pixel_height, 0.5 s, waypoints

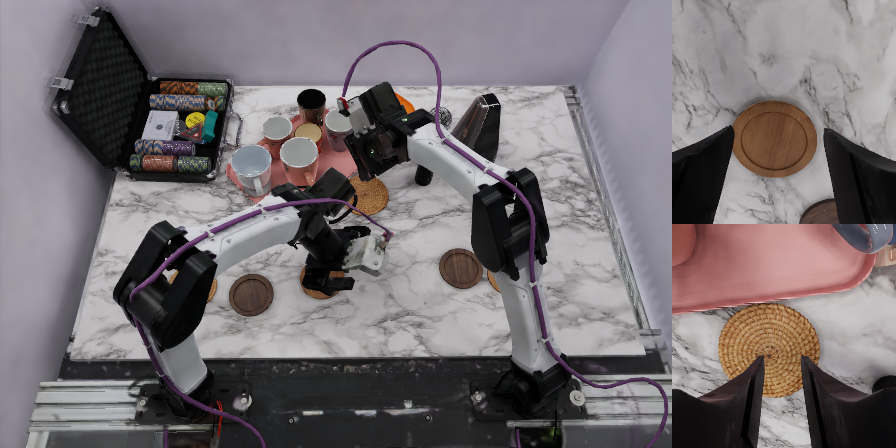R 69 881 634, -33 85 42, 80 1 60, 30. L 2 889 393, 48 86 -15, -29 0 -96, 74. Camera 947, 0 87 49, 100 0 0

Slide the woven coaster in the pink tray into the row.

R363169066502499501501 L334273073498497500501
